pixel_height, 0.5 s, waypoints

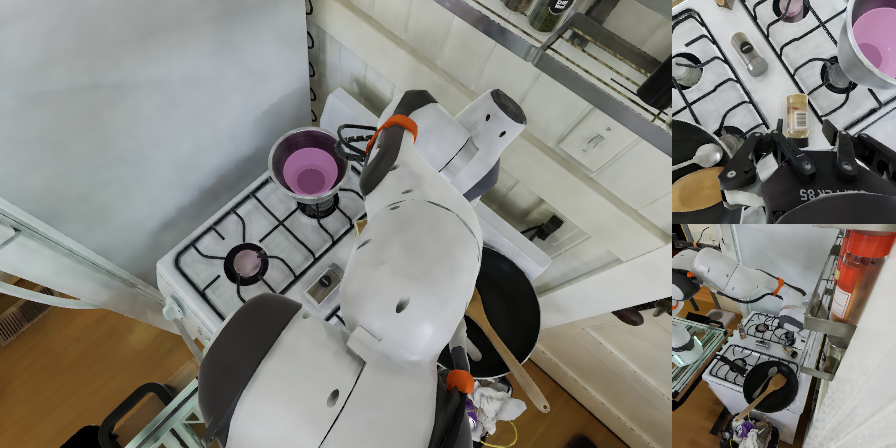R 117 792 341, -40 91 -10, -21 2 98, 62. Camera 879, 1 93 37, 100 -1 0

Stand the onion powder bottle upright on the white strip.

R390223029501499506499
